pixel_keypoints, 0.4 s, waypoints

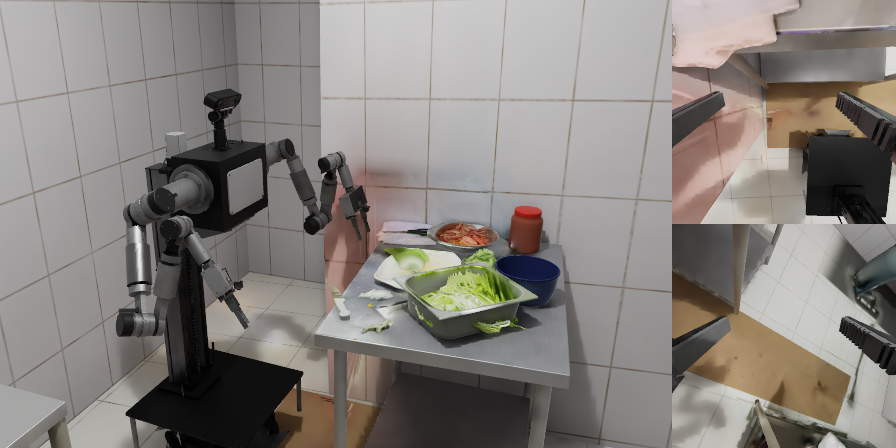R -247 264 1596, 53 85 3, 12 -5 -99, 92. L 109 35 2305, 31 93 21, -36 32 -88, 92. Base. Camera 851, 0 -94 -34

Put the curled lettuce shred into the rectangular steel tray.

R385559487409613487408618486 L518448491523498491532484491 B500500500
